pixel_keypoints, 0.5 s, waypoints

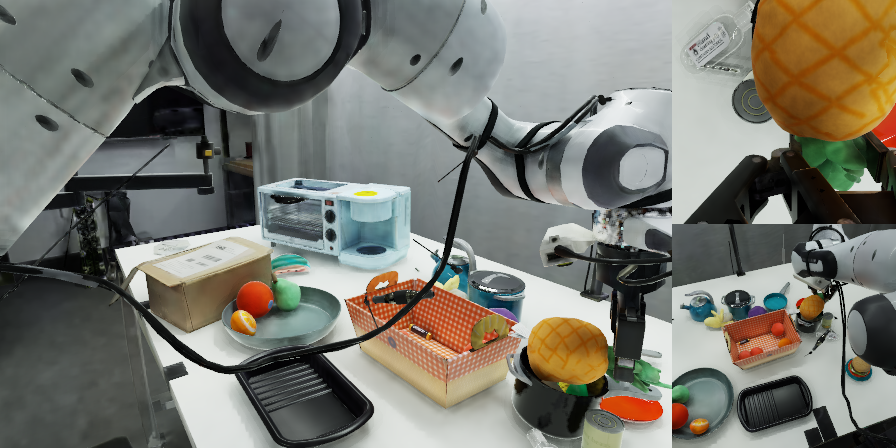R 377 184 601, 6 97 22, 48 -22 85, 48. Camera 457, -3 -97 -26

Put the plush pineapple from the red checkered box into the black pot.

R792574497787731475783680515
